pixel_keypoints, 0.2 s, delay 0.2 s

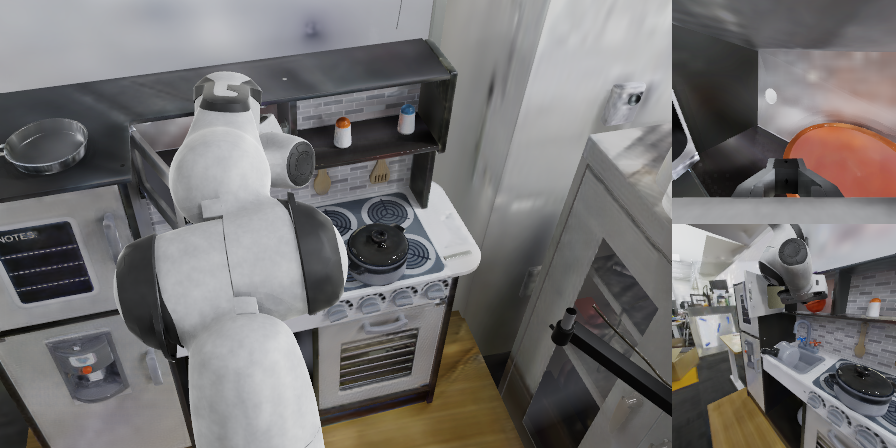R -240 -137 1197, -67 -16 73, 65 -59 47, 0. Camera 991, 2 -72 -69

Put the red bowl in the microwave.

R407396500365393499375383501
